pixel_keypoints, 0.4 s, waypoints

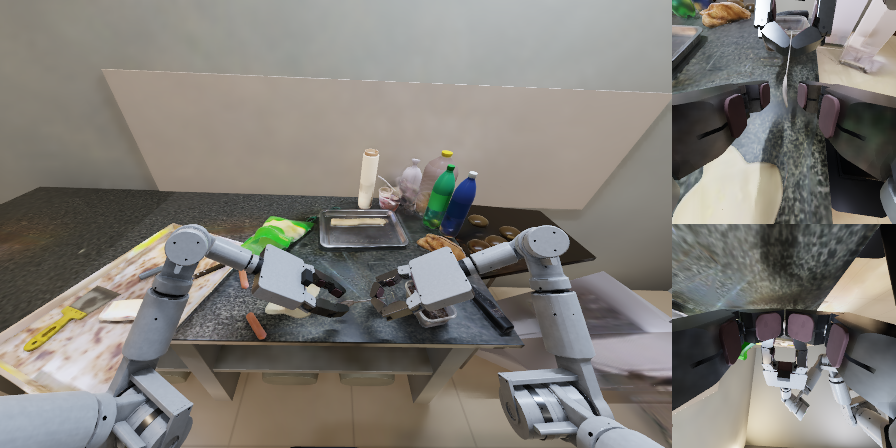R 104 243 713, -84 43 33, -1 60 -80, 4. L 19 241 712, 77 46 44, 10 60 -79, 54. Base. Camera 691, 4 -80 -60

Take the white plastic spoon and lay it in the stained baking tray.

R569597500533613495533619505 L479600509511633514508606503
